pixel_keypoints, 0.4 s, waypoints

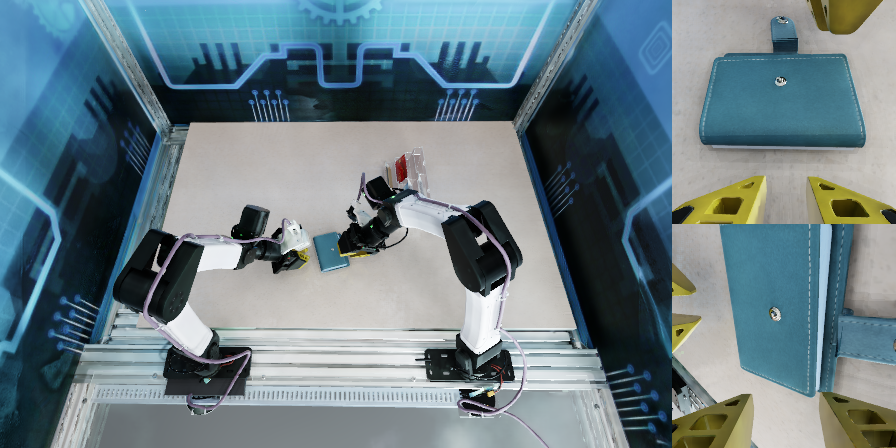R 30 78 1000, -61 54 58, 75 14 65, 34. L -85 81 1014, 75 15 64, 26 83 -49, 22. Camera 953, -1 -50 -87

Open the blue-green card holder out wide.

R542510504503545501520547506 L431538503473565494466526513
